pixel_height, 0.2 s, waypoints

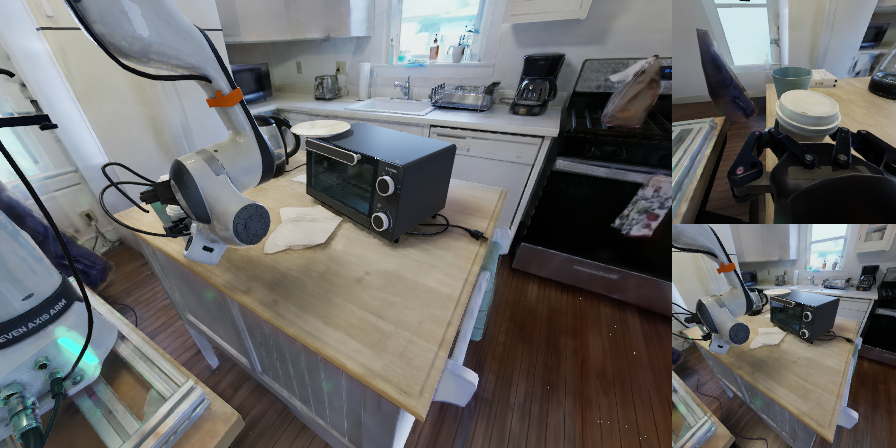R -386 347 589, -71 32 63, 67 2 74, 78. Camera 420, -2 54 84, 100 5 0

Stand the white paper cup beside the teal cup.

R194221057504500500499
